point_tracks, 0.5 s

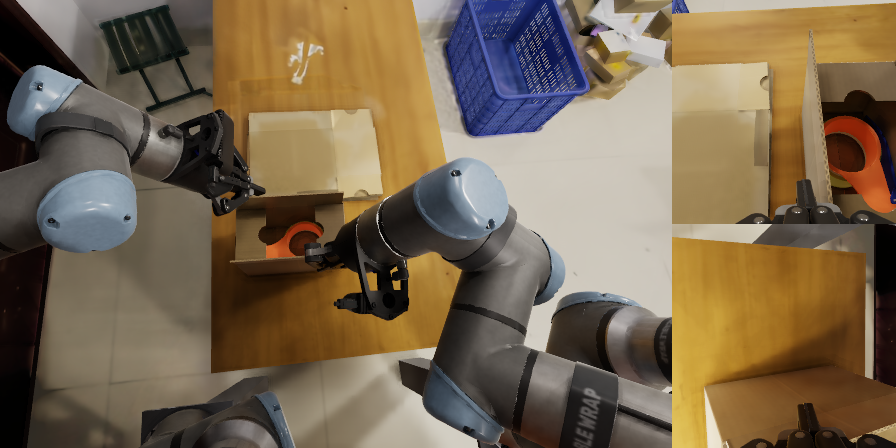R -23 67 580, -47 30 83, -88 -7 -47, 1. L -137 -58 610, 53 21 82, 7 95 -30, 0. Camera 743, 5 -30 -95
0: (360.7, 246.6, 0.480)
1: (327.7, 264.6, 0.584)
2: (316.4, 264.4, 0.575)
10: (198.0, 166.5, 0.512)
11: (257.0, 195.9, 0.607)
12: (256.9, 185.2, 0.613)

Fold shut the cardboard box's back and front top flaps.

0: (356.3, 214.3, 0.504)
1: (325.1, 237.1, 0.608)
2: (314.4, 236.5, 0.599)
10: (198.5, 200.5, 0.508)
11: (257.7, 224.8, 0.603)
12: (257.7, 213.7, 0.609)
